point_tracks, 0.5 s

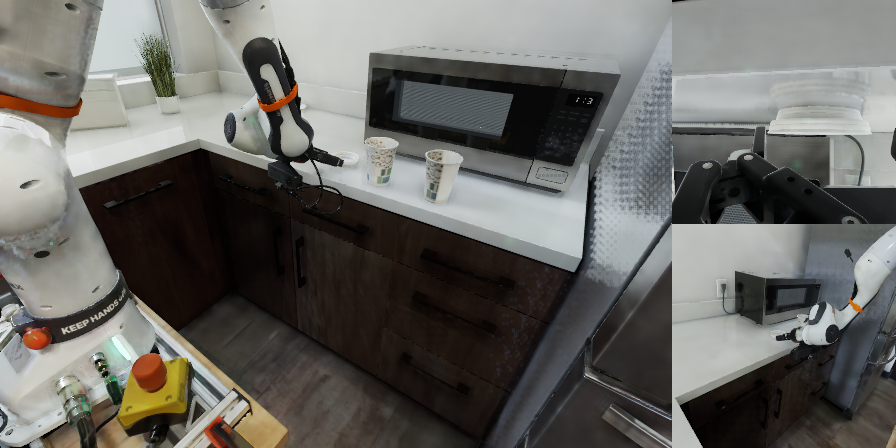R -11 -197 994, 66 6 75, -67 -39 63, 87. Camera 405, 2 -84 -55
0: (302.9, 150.1, 0.905)
1: (344.4, 163.9, 0.961)
2: (320.8, 154.4, 1.028)

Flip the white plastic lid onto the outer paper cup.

0: (303.5, 151.2, 0.906)
1: (344.8, 164.9, 0.963)
2: (321.3, 154.8, 1.029)
